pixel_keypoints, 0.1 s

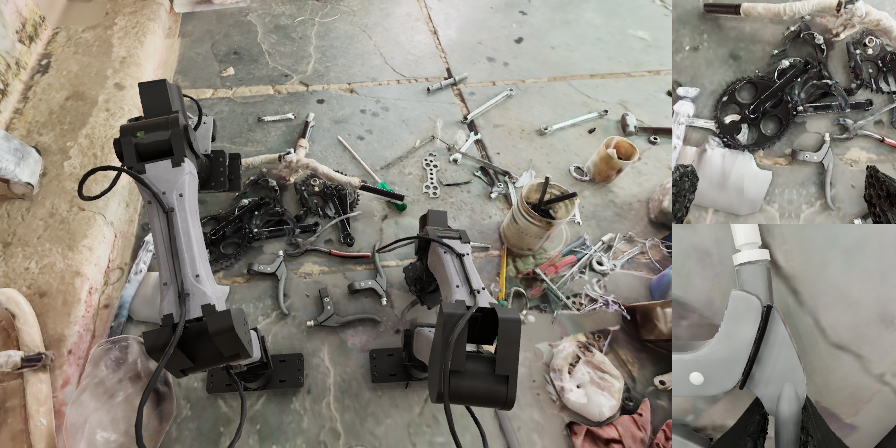R 197 165 890, 6 53 84, 46 74 -50, 19. L -232 -78 716, -5 7 100, 100 -6 5, 94. Camera 880, 1 -53 -85

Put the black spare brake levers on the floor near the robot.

R594576531585596527589607539 L353415500407434500341439500
